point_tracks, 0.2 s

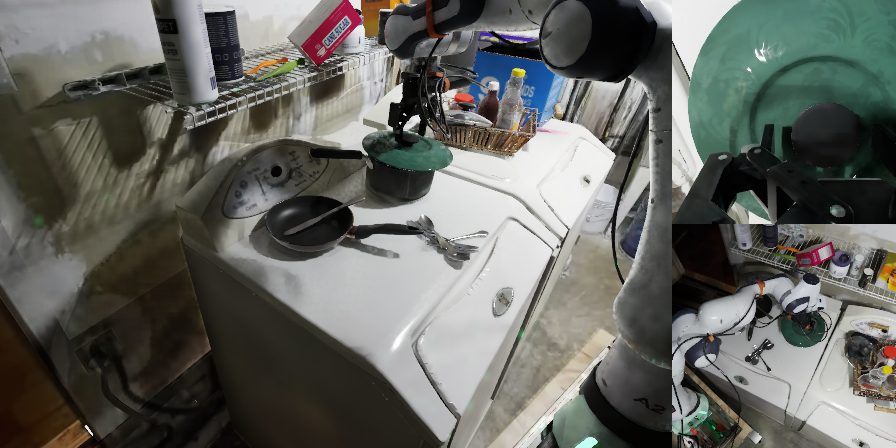R 194 -224 1016, 0 82 57, -83 32 -46, 79. Camera 548, 2 -81 -58
0: (416.1, 91.1, 0.947)
1: (424.2, 133.9, 1.039)
2: (396.2, 142.1, 0.993)

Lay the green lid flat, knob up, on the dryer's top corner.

0: (416.7, 92.7, 0.946)
1: (423.4, 135.5, 1.038)
2: (396.6, 143.2, 0.994)
